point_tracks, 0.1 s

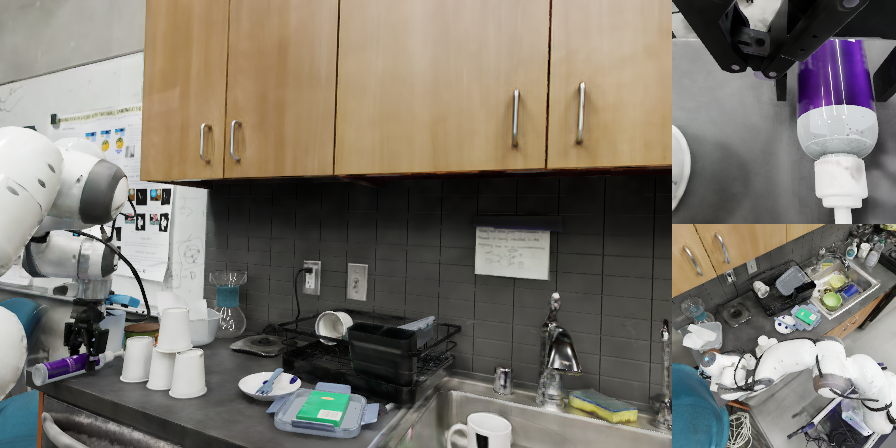R -625 348 1037, -8 99 -9, -88 -3 47, 65. Camera 381, 3 -100 1
0: (88.2, 316.2, 1.048)
1: (92.4, 368.9, 1.017)
2: (71.7, 362.4, 1.057)

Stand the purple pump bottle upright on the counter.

0: (88.3, 316.2, 1.048)
1: (87.5, 367.3, 1.027)
2: (76.5, 363.9, 1.048)
